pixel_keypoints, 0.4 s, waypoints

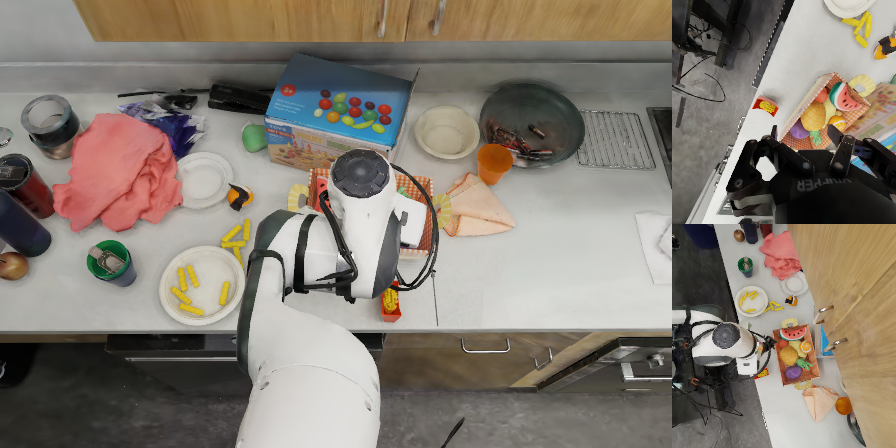R 56 35 953, 8 28 96, -50 -82 28, 88. Camera 1073, 0 -46 -89

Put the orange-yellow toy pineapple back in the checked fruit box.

R529501503547566502516492503
